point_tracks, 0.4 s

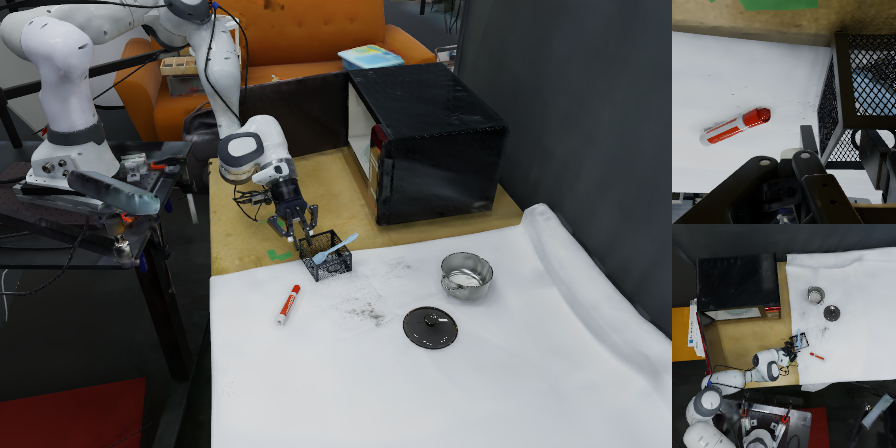R -84 51 1285, 32 94 -12, 90 -27 34, 32. Camera 899, 0 -79 -62
0: (287.9, 200.1, 1.300)
1: (293.1, 247.2, 1.276)
2: (312.3, 241.4, 1.294)

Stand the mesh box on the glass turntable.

0: (288.8, 203.1, 1.303)
1: (294.3, 250.1, 1.279)
2: (313.6, 244.0, 1.297)
